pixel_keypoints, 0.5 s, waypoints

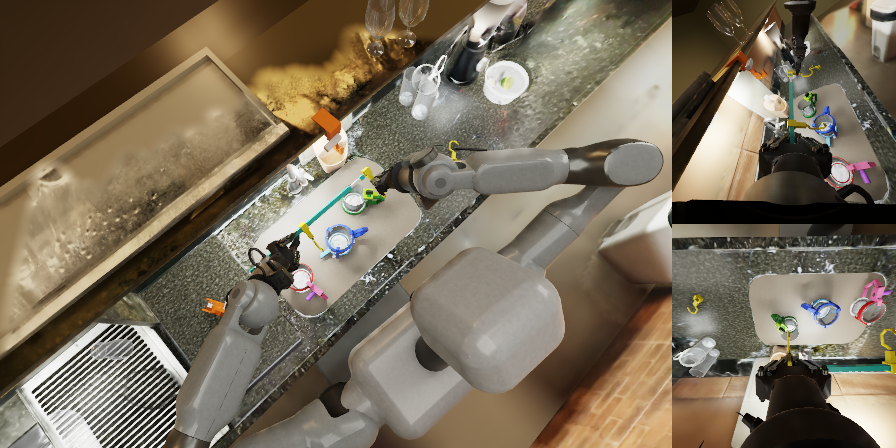R 106 -125 1087, -33 -9 94, -74 65 -20, 12. L -106 29 1020, 23 -50 83, 59 76 29, 12. Camera 1272, 0 -29 -96

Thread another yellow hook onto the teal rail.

R551443496534440495529446498 L445555500463521498458511502
